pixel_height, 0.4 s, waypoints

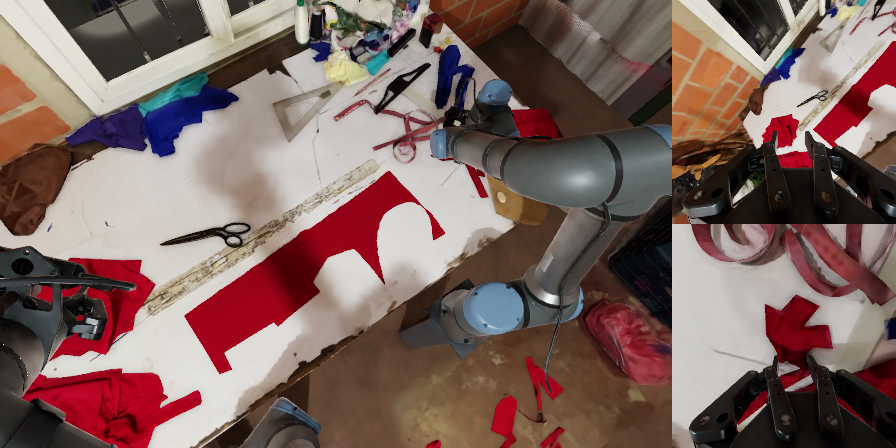R 410 1103 647, 0 100 0, 41 0 91, 46. L -355 490 88, -34 81 48, 88 45 -13, 45. Camera 1112, 0 94 34, 100 0 0

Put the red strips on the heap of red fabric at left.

R461153019500500500459 L061291621500500500501
